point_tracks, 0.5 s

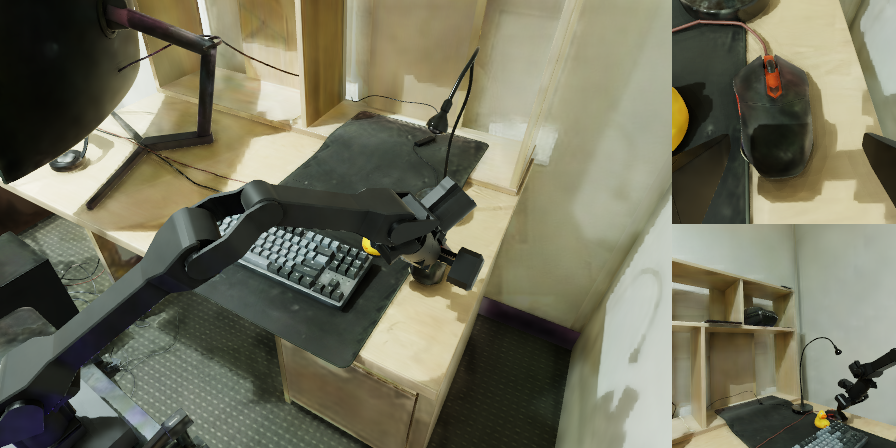R 176 65 794, 39 25 89, 81 36 -46, 84. Camera 622, 0 -77 -64
0: (417.6, 246.2, 0.687)
1: (407.0, 248.3, 0.818)
2: (459.3, 271.3, 0.770)

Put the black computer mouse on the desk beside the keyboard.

0: (414.8, 245.9, 0.691)
1: (401.7, 246.3, 0.821)
2: (455.7, 266.6, 0.778)
